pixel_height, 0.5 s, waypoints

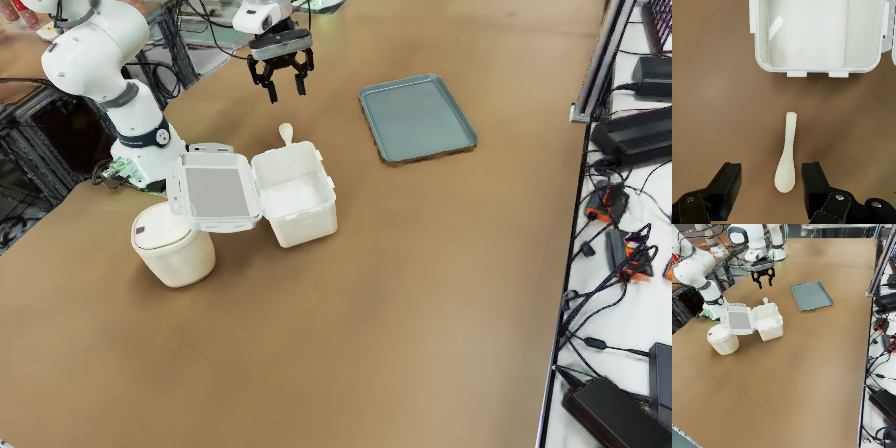R -184 566 905, -3 100 1, -95 -2 -31, 50. Camera 743, -9 75 65, 99 12 0

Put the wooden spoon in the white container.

R288124073499514497499
